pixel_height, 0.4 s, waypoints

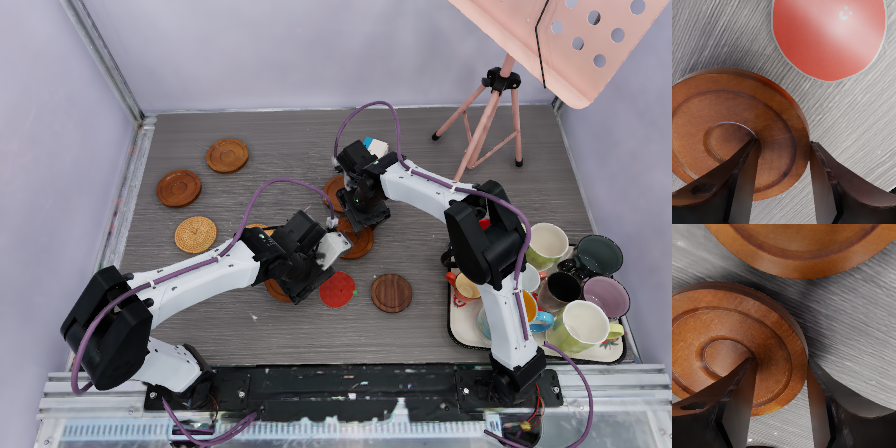R 42 929 530, -18 96 23, 89 6 46, 36. L -94 888 368, 27 93 25, 59 5 -81, 37. Camera 951, -2 86 50, 100 2 0

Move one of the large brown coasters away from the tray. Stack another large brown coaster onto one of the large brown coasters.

R363228020501501499487 L301286063500500500486
